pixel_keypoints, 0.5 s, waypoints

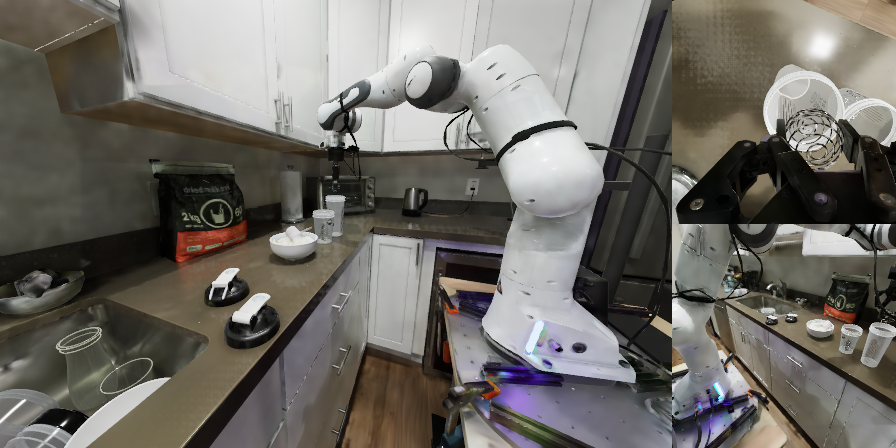R -1 -173 967, -1 97 22, -3 22 -97, 51. Camera 284, 1 -97 -23

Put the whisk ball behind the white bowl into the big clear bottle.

R500411504500449497499450511
